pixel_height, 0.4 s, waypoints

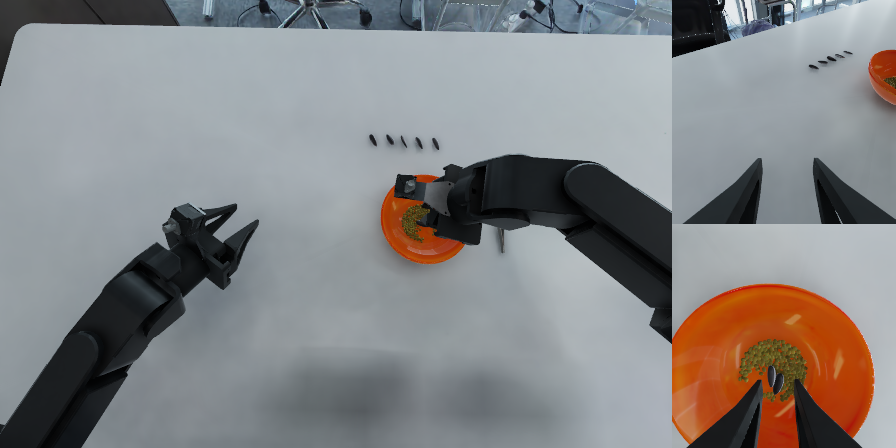R 148 494 122, -28 96 8, 20 -3 98, 24. L -143 452 105, 52 47 72, 81 0 -59, 39. Camera 552, 0 98 21, 100 0 0

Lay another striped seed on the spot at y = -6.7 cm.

R424217045499500499501 L242219100500500500501
